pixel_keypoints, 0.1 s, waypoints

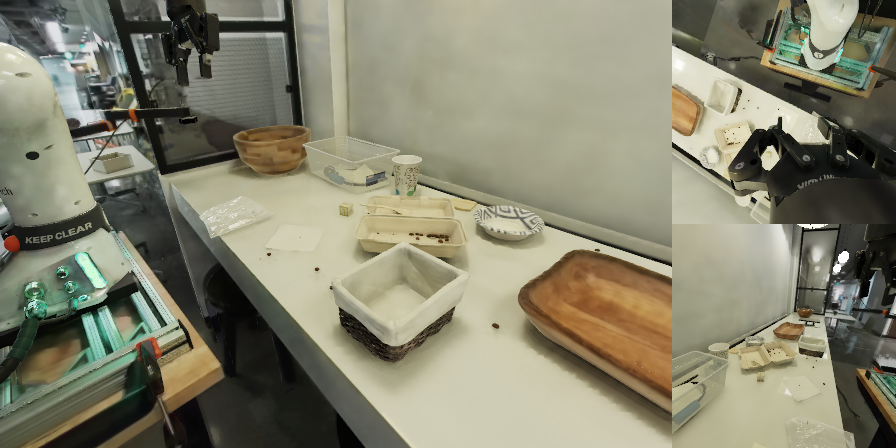R -277 -286 643, 8 99 12, -86 1 51, 66. Camera 405, -5 -89 -46

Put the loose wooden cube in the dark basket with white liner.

R377205531402293551370304524
